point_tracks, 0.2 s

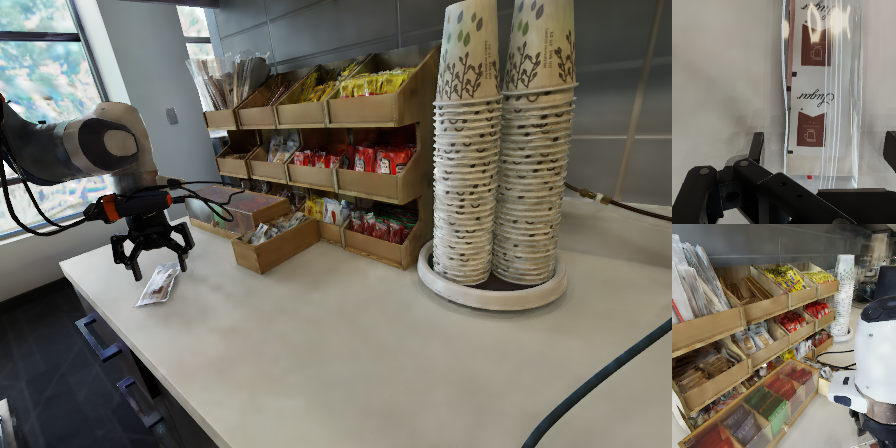R -369 109 696, 15 96 21, -97 19 -17, 88. Camera 329, -12 -92 -38
0: (146.6, 220.9, 0.670)
1: (188.8, 270.0, 0.705)
2: (135.2, 281.1, 0.687)

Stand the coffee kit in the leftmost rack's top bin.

0: (146.5, 220.9, 0.670)
1: (179.0, 272.1, 0.701)
2: (145.1, 279.1, 0.690)
